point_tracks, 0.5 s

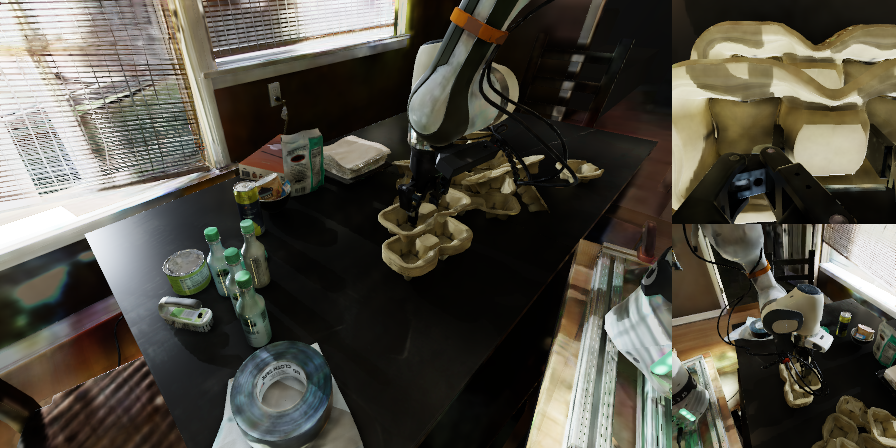R 194 -19 741, 6 82 57, -81 37 -45, 60. Camera 540, -4 -81 -58
0: (428.3, 165.9, 0.673)
1: (434.9, 209.1, 0.759)
2: (410.3, 221.9, 0.723)

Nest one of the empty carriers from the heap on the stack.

0: (432.3, 187.4, 0.684)
1: (432.3, 231.0, 0.761)
2: (419.8, 237.2, 0.744)
